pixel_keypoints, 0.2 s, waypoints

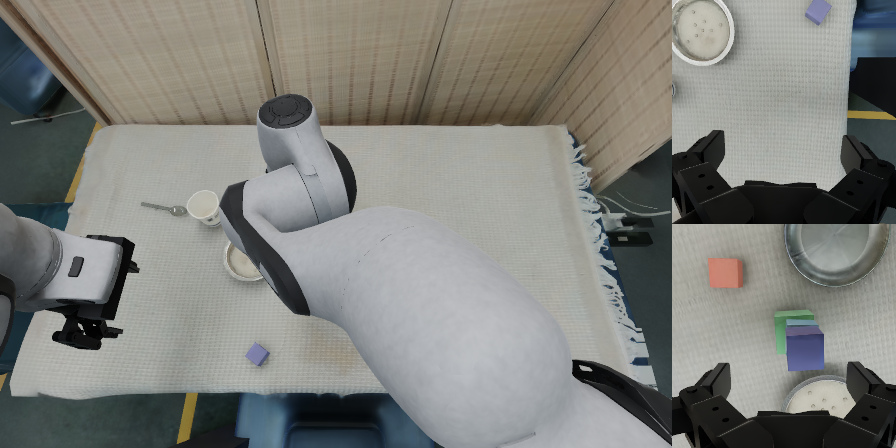R -66 -9 755, -1 42 91, -22 89 -41, 85. L -319 113 542, 2 39 92, -5 92 -39, 85. Camera 858, 0 -40 -91

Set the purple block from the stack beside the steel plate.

R460467501474472502458543501
